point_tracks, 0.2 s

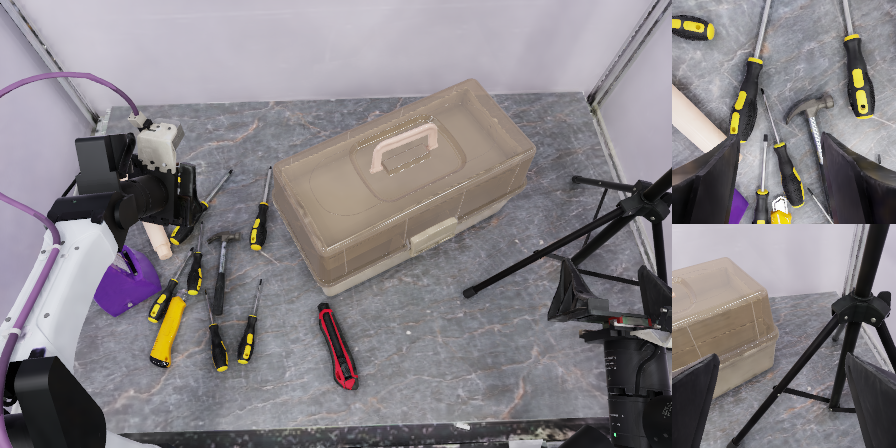R 331 56 568, 10 -94 33, 99 9 -4, 89. L -264 -37 800, 21 -26 94, 97 19 -17, 55. Camera 842, -1 -45 -89
0: (617.4, 373.3, 0.529)
1: (562.6, 265.8, 0.570)
2: (653.9, 274.6, 0.565)
10: (139.0, 220.1, 0.687)
11: (201.9, 206.5, 0.794)
12: (162.2, 198.7, 0.807)

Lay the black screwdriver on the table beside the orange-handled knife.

10: (142.0, 201.1, 0.712)
11: (202.3, 200.3, 0.821)
12: (168.2, 189.4, 0.834)
